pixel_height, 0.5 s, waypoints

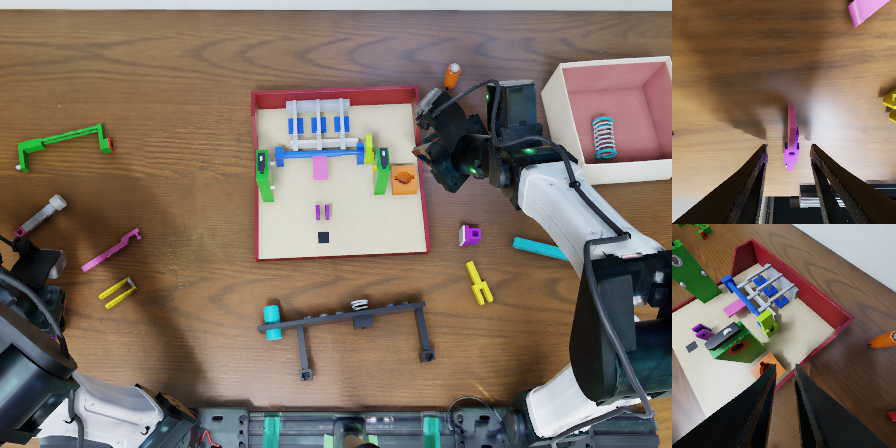R 140 791 394, -54 72 45, 64 0 77, 20. L -445 878 135, -2 99 -14, 100 2 -5, 43. Camera 900, 0 95 32, 100 0 0

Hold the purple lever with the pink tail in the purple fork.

R424149110500500500500 L049326017498500498496
